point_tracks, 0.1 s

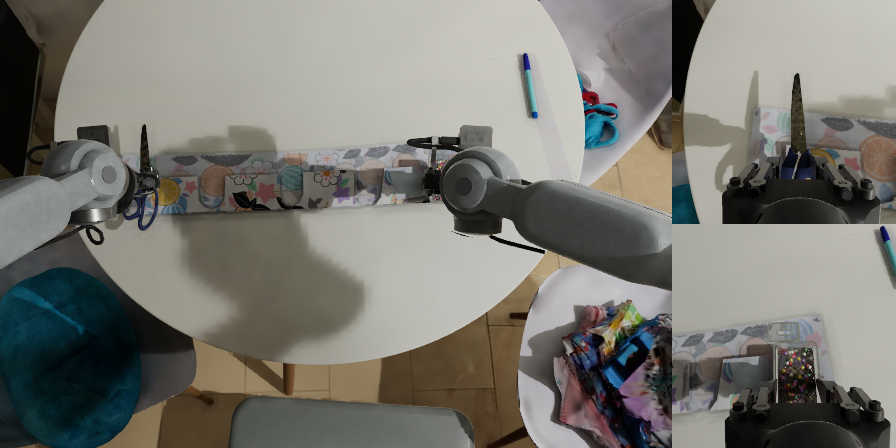R 183 -72 1095, 0 -9 100, 100 3 0, 46. L -327 -73 1102, -5 -8 100, 99 -12 4, 34. Camera 1058, 0 -37 -93
0: (457.3, 182.8, 0.976)
1: (424.7, 180.6, 1.095)
2: (464.1, 181.8, 1.095)
10: (123.9, 182.2, 0.983)
11: (159.2, 179.0, 1.104)
12: (127.4, 182.7, 1.101)

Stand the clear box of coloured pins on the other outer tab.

0: (448.8, 179.7, 0.975)
1: (430.0, 177.7, 1.094)
2: (442.2, 177.8, 1.095)
10: (131.0, 186.8, 0.981)
11: (156.4, 183.8, 1.100)
12: (144.6, 184.9, 1.100)
